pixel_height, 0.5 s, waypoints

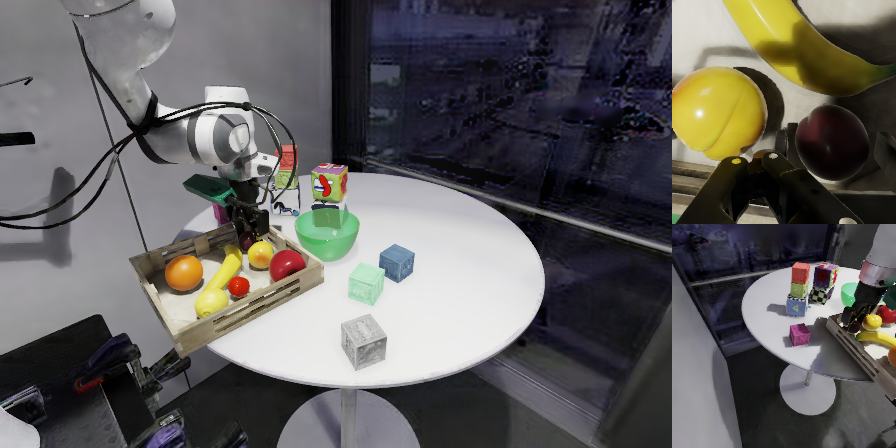R -211 428 706, 0 100 0, -76 0 65, 66. Camera 459, 0 48 88, 100 1 0

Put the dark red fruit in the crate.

R249232053499500501499
